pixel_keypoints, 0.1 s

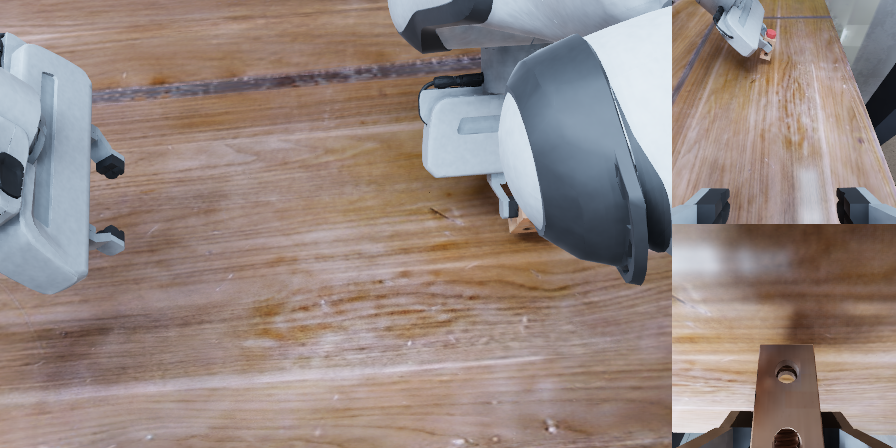R 185 -19 1006, 6 96 27, 100 -8 6, 30. L -183 -19 858, 57 40 72, 11 83 -55, 61. Camera 893, 0 -56 -83

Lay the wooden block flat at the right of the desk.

R724295470706472500727469498 L157363499275525501276409498
